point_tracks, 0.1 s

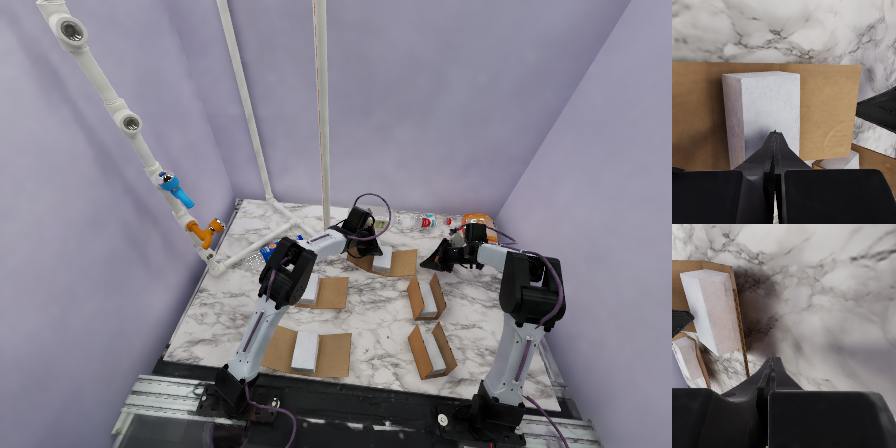R 317 142 983, -57 9 82, 66 64 39, 0. L 160 100 998, 64 14 75, 75 -31 -58, 0. Camera 851, 2 -69 -73
0: (455.0, 264.4, 0.885)
1: (422.7, 261.7, 0.979)
2: (425.7, 264.9, 0.987)
10: (360.8, 248.9, 0.908)
11: (382.0, 250.6, 0.992)
12: (377.4, 252.0, 1.004)

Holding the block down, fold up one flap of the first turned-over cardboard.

0: (452.5, 267.8, 0.891)
1: (420.7, 265.2, 0.986)
2: (423.8, 268.4, 0.993)
10: (360.3, 254.9, 0.926)
11: (380.3, 258.1, 1.011)
12: (375.7, 259.4, 1.022)
